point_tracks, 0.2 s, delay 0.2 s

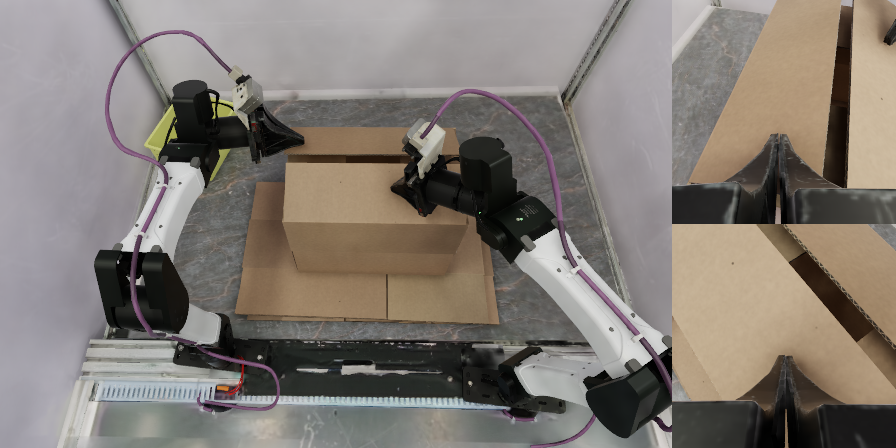R 107 -68 796, -72 -31 62, 61 -72 35, 0. L -73 -163 844, 98 -14 12, 18 84 -51, 0. Camera 977, -4 -47 -88
0: (455.4, 205.2, 0.722)
1: (392.9, 189.8, 0.793)
2: (399.1, 182.1, 0.800)
10: (233.6, 145.6, 0.829)
11: (298.3, 142.1, 0.839)
12: (296.8, 134.3, 0.849)

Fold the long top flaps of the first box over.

0: (452.0, 204.4, 0.747)
1: (390.7, 187.4, 0.813)
2: (396.7, 179.8, 0.820)
10: (235.7, 158.3, 0.846)
11: (298.9, 153.6, 0.855)
12: (297.3, 145.5, 0.865)
